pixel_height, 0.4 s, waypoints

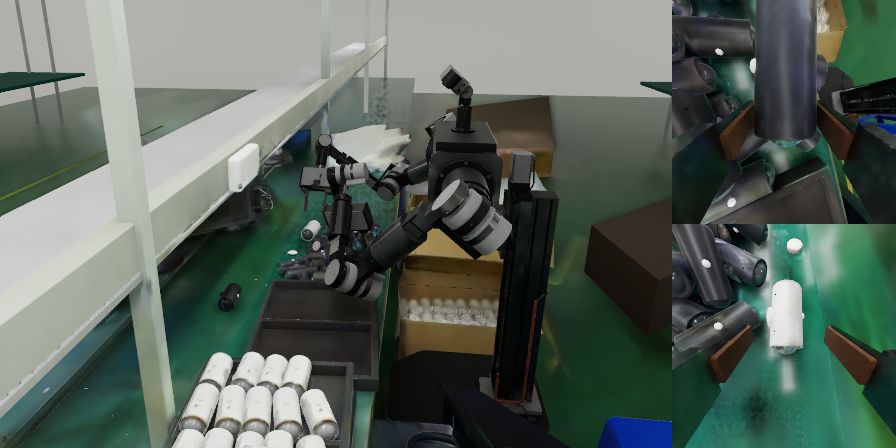R -87 751 2242, -14 81 -57, -97 0 23, 65. L 76 738 1822, 30 90 32, 92 -17 -36, 49. Camera 854, 0 34 94, 100 0 0

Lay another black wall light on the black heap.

R314208103501500500499 L361253083500501500513
